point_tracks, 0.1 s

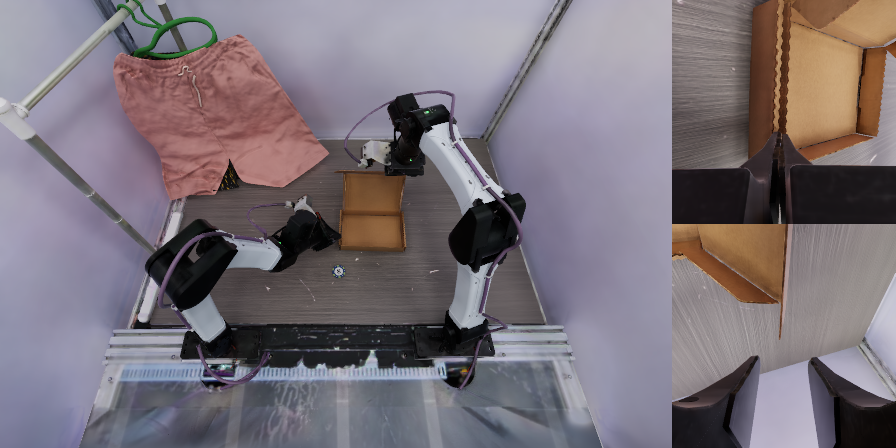R 211 -158 834, 2 18 98, -2 -98 18, 34. L 1 32 911, 52 -30 80, 70 -37 -61, 0. Camera 855, -1 -49 -87
0: (423.1, 149.4, 0.716)
1: (412.1, 176.8, 0.829)
2: (410.8, 158.4, 0.839)
10: (313.5, 249.1, 0.816)
11: (338.7, 233.4, 0.905)
12: (334.1, 235.7, 0.918)

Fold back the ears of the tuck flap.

0: (422.1, 153.1, 0.732)
1: (411.0, 177.7, 0.846)
2: (411.1, 162.3, 0.854)
10: (313.5, 249.1, 0.816)
11: (338.8, 233.4, 0.905)
12: (334.1, 235.7, 0.918)
